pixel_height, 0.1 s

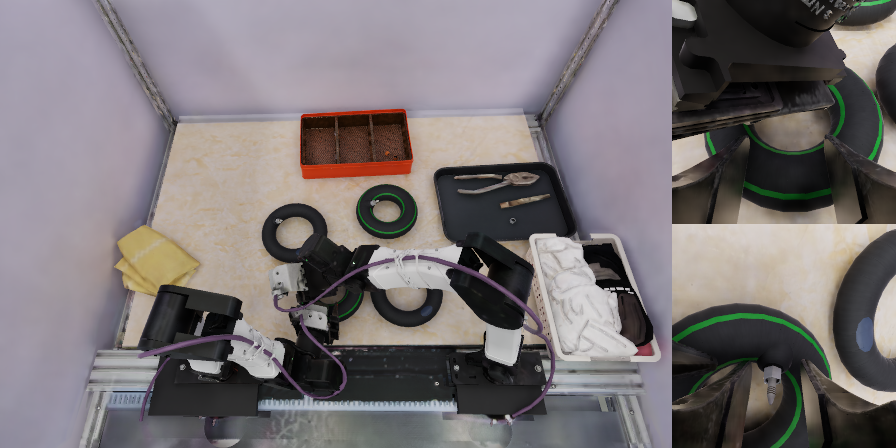R -91 920 353, -61 78 15, -18 -32 93, 37. L -66 917 296, 21 10 97, 98 1 -21, 57. Camera 979, -3 88 48, 100 4 0

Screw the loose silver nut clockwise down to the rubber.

R314281061497506500495 L323311034489508510499
